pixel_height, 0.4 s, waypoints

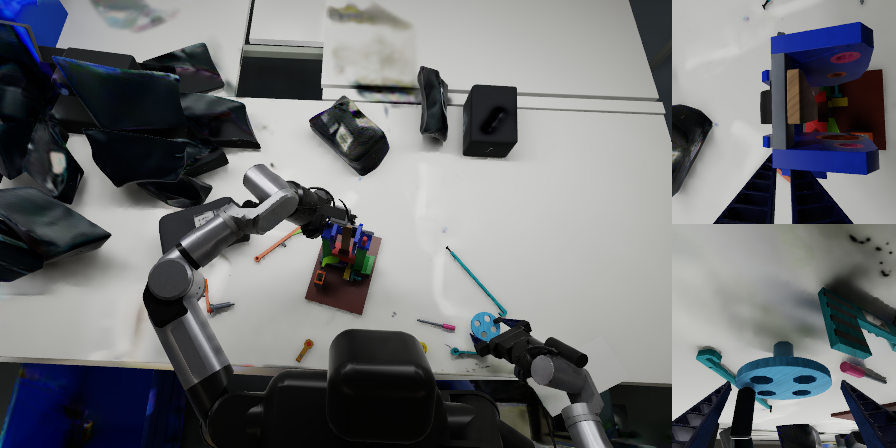R 468 1249 178, -21 87 45, -90 0 -43, 103. L 9 1037 425, 51 86 9, -26 25 -93, 14. Camera 1298, 2 93 38, 100 -2 0

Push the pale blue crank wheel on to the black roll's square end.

R486327043501501500460 L334223263500501499486
